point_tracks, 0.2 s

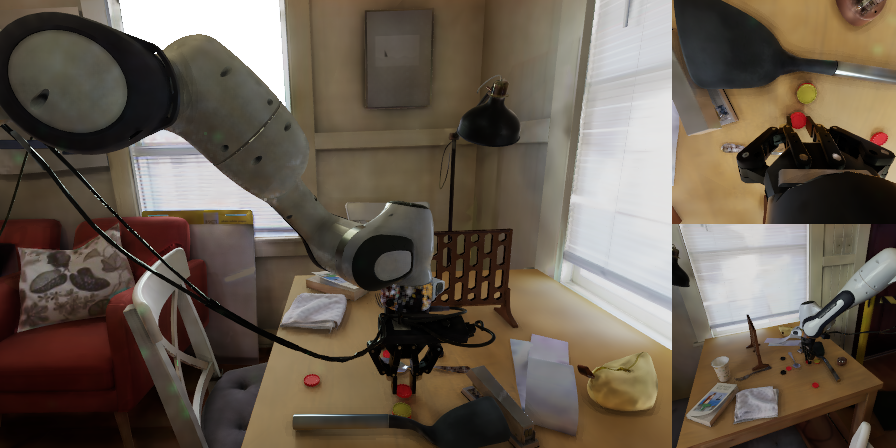R 126 302 640, 2 98 21, -100 3 -2, 31. Camera 458, -3 -98 -22
0: (404.8, 326.9, 0.614)
1: (416.9, 385.0, 0.640)
2: (390.0, 386.0, 0.639)

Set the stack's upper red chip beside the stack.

0: (404.5, 328.9, 0.616)
1: (413.9, 386.7, 0.642)
2: (392.6, 387.5, 0.641)
